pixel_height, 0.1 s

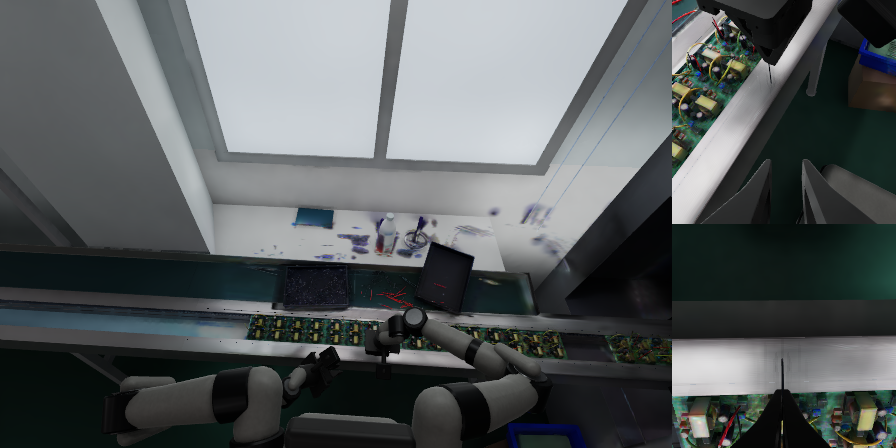R 140 1112 416, -6 100 0, -100 -6 6, 1. L 9 1037 337, 74 58 34, 42 0 -91, 16. Camera 1161, 0 76 65, 100 -1 0

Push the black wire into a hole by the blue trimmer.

R378352048500500500499 L337369123500500500501
